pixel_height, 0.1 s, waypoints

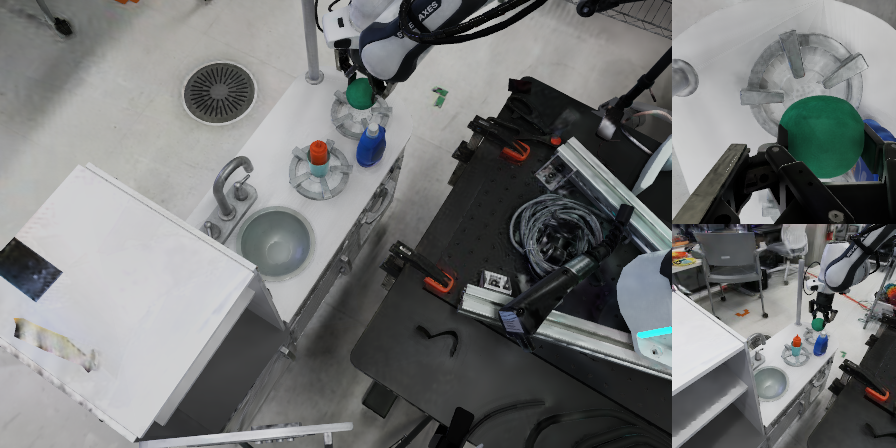R 57 976 659, -4 100 -5, 80 0 -60, 56. Camera 1081, 0 94 35, 100 0 0

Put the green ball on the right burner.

R362102053500498500460
